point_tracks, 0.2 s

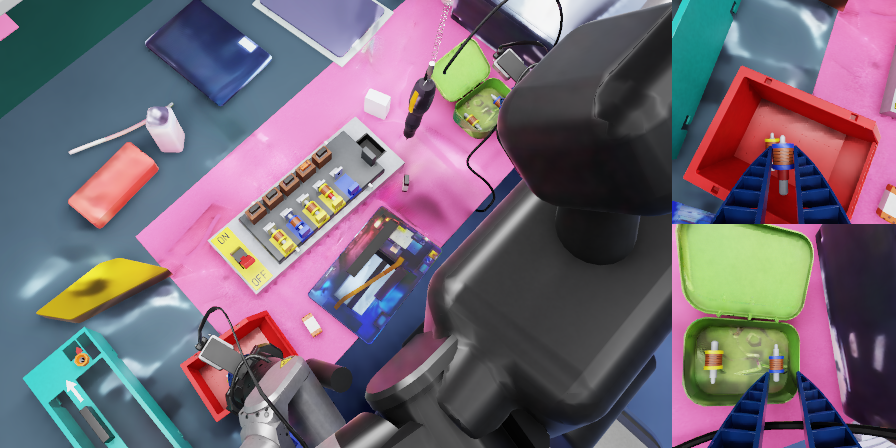R 365 -266 1232, -12 -24 96, 73 -68 -9, 27. L -173 258 1044, -47 5 88, 46 -84 30, 20. Camera 1150, 0 -33 -94
0: (536.4, 98.7, 1.116)
1: (502.5, 104.3, 1.234)
2: (519.4, 88.5, 1.230)
10: (262.5, 382.4, 0.939)
11: (243.7, 359.6, 1.050)
12: (232.2, 380.3, 1.038)

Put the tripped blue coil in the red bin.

0: (536.5, 98.7, 1.116)
1: (502.5, 104.3, 1.234)
2: (519.4, 88.5, 1.230)
10: (263.3, 383.0, 0.939)
11: (241.8, 365.5, 1.048)
12: (236.0, 375.8, 1.042)
